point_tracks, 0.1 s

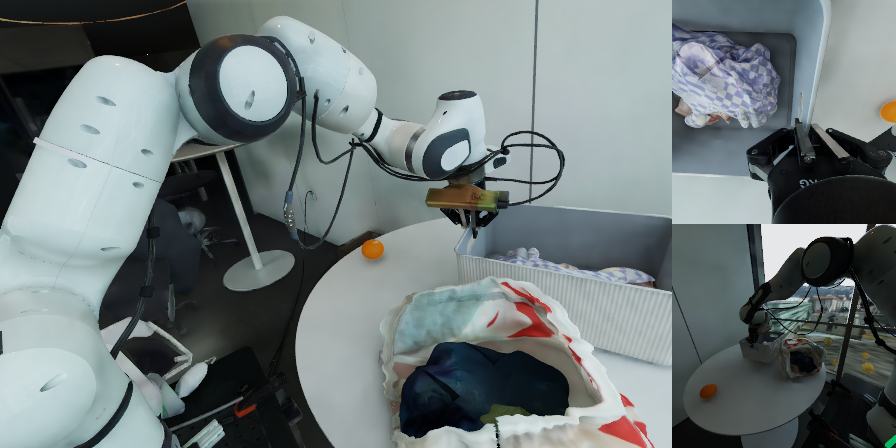R 334 20 810, 32 77 56, -81 -9 59, 10. Camera 556, -20 -90 -40
0: (467.4, 192.2, 0.743)
1: (478.6, 232.9, 0.801)
2: (465.9, 231.7, 0.818)

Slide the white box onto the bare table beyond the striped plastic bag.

0: (492.2, 190.2, 0.733)
1: (501.1, 231.1, 0.793)
2: (492.1, 230.1, 0.805)
